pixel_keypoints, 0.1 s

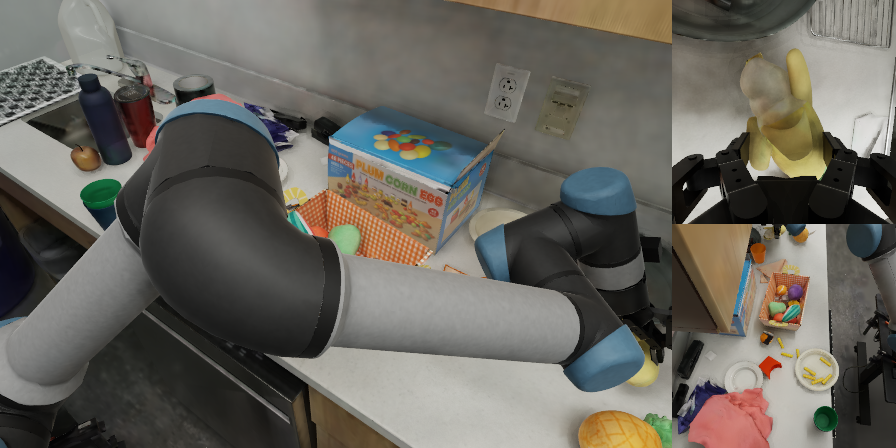R 435 189 673, 41 80 43, 72 1 -70, 62. Camera 672, 0 -74 -68

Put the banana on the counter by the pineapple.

R772610518767692496799700537
